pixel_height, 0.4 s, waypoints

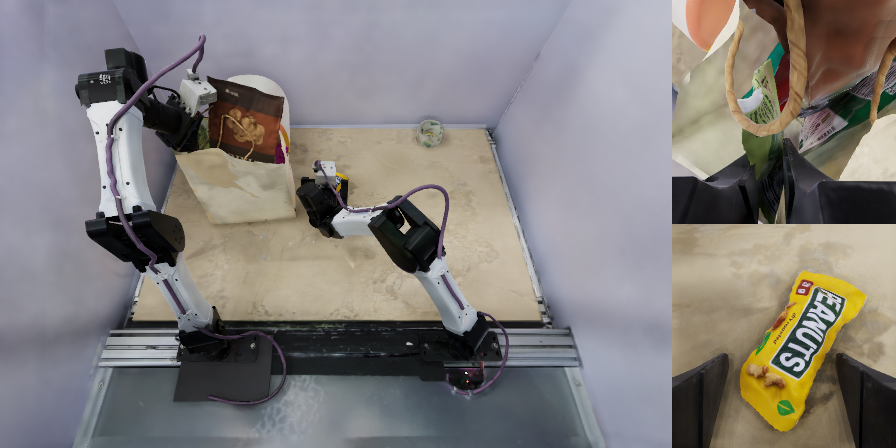R -28 838 578, 8 36 93, 100 -1 -9, 87. L -342 570 533, 31 82 48, 71 14 -69, 14. Camera 857, 0 88 48, 100 0 0

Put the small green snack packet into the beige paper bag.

R327191019500501499499 L194144288501500499498
